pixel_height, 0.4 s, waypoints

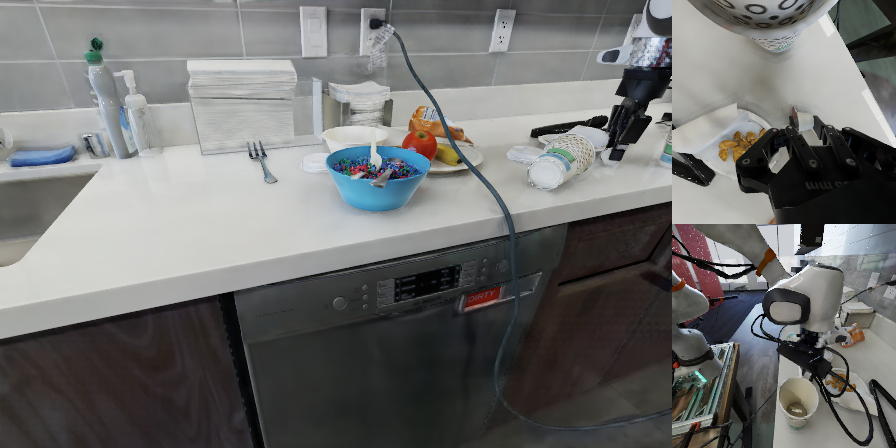R 605 220 690, 0 100 0, -38 0 -92, 35. Camera 248, 0 50 87, 100 0 0

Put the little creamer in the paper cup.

R615148037500501500475
